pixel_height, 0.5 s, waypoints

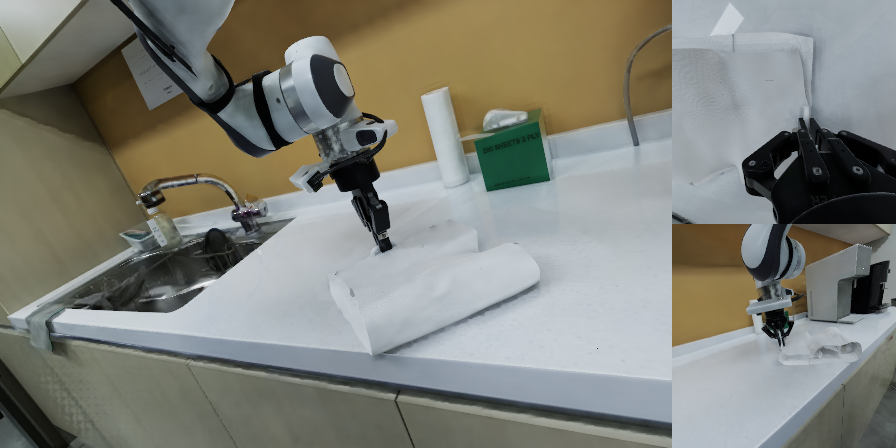R -10 265 619, 3 100 -7, -26 8 96, 8. Camera 291, -11 31 94, 94 35 0

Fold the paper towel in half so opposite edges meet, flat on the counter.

R370198117525500508492
